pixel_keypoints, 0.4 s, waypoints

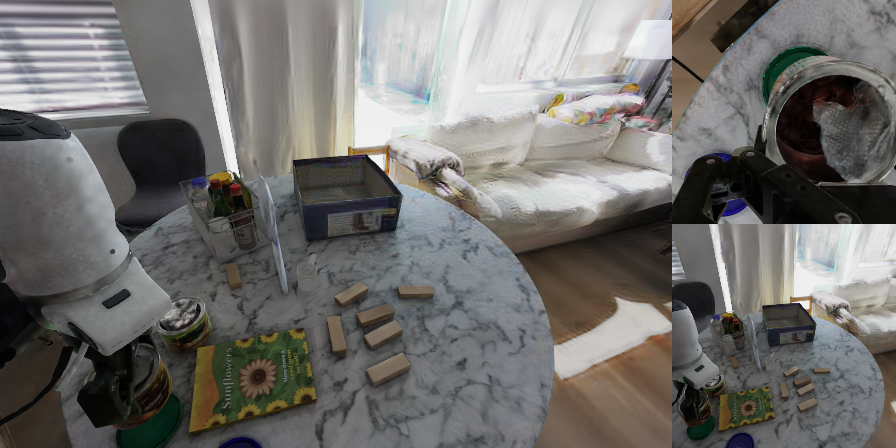R -263 211 393, -10 82 56, -26 -56 78, 82. Camera 504, 1 -82 -57

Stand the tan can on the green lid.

R282658501307777543318709463
